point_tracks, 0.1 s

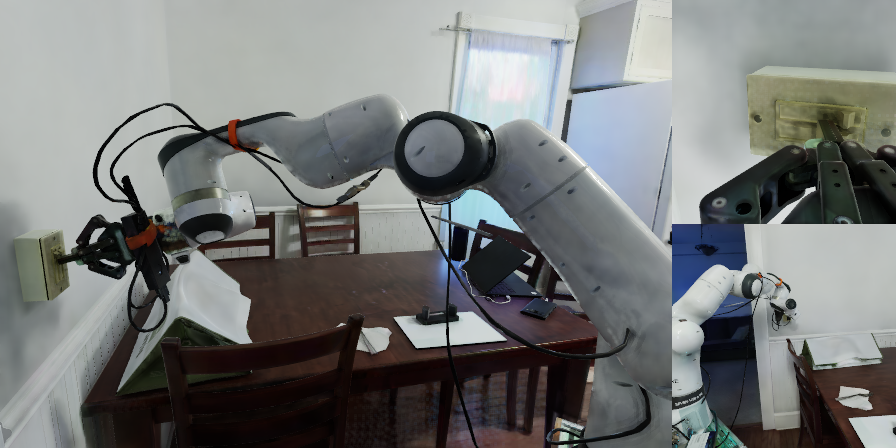R -493 64 691, -95 28 -15, -23 -94 -27, 0. Camera 598, 2 -98 -22
0: (134.6, 240.3, 0.709)
1: (69.6, 263.8, 0.694)
2: (65.0, 253.8, 0.689)

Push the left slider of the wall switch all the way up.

0: (135.2, 235.5, 0.704)
1: (69.5, 259.1, 0.688)
2: (64.9, 249.0, 0.683)
